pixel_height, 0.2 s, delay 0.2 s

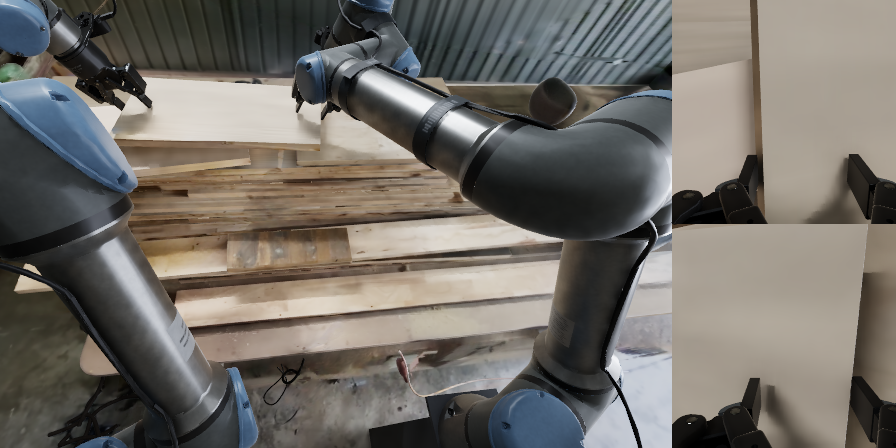R -20 514 696, -34 93 15, 94 33 11, 62. L -439 521 675, 33 93 18, 94 -33 -1, 62. Camera 849, 7 82 57, 100 -9 0

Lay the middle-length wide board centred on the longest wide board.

R319111337500499501499 L151105331500500499499
